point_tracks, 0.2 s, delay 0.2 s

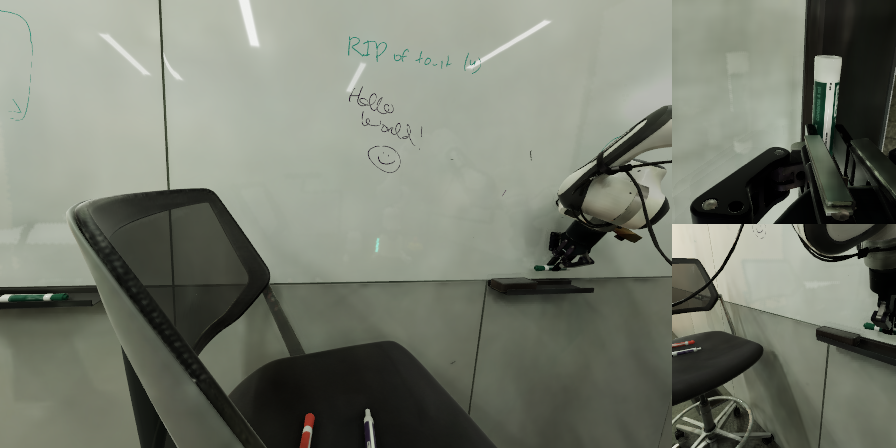R 675 128 837, -13 78 61, 13 63 -77, 18. Camera 403, 5 -99 -15
0: (581.2, 236.2, 0.764)
1: (550.2, 260.9, 0.852)
2: (559.3, 270.0, 0.823)

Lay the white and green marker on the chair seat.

0: (582.0, 235.6, 0.761)
1: (552.9, 262.6, 0.842)
2: (557.8, 267.5, 0.826)
